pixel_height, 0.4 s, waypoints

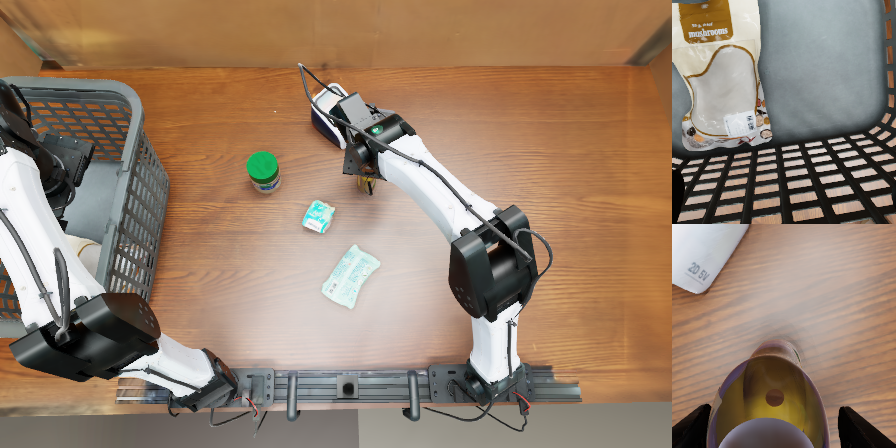R 74 787 404, 7 93 36, 98 0 -19, 60. L -429 625 265, -25 96 11, 17 -7 98, 97. Camera 896, 0 95 33, 100 0 0

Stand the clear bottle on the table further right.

R370166103499500499493 L075166319515522513501
